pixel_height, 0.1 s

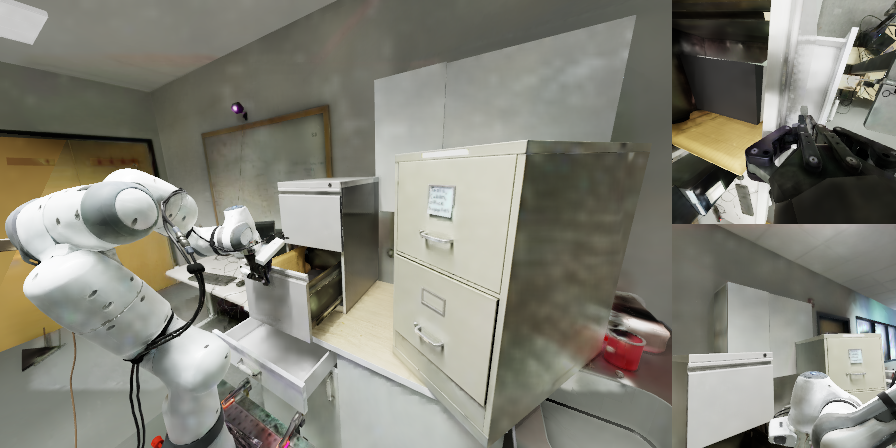R -312 444 902, 14 96 25, -41 28 -87, 10. Camera 734, -1 23 97, 100 5 0

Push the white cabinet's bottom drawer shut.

R277276288506504496490
